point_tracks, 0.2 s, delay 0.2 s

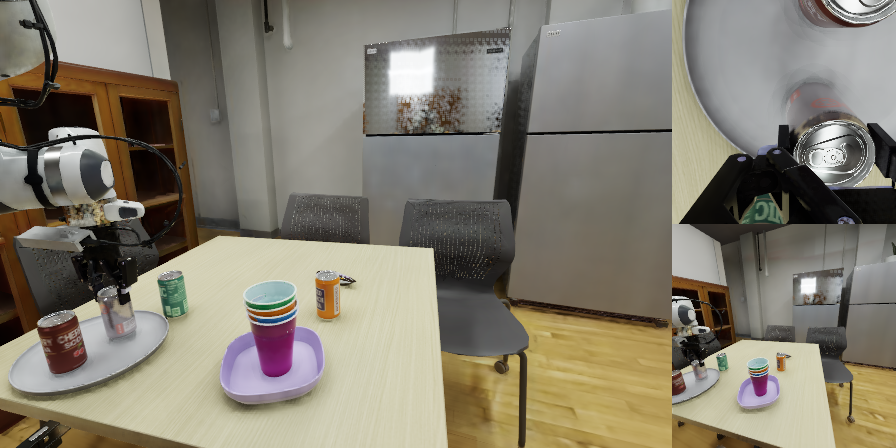R -475 158 698, 3 96 27, -97 -4 23, 58. Camera 420, -3 -96 -26
0: (100.3, 245.1, 0.666)
1: (128.0, 300.1, 0.689)
2: (98.0, 296.8, 0.707)

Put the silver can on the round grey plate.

0: (99.9, 245.0, 0.664)
1: (119.9, 299.4, 0.691)
2: (105.0, 297.8, 0.700)
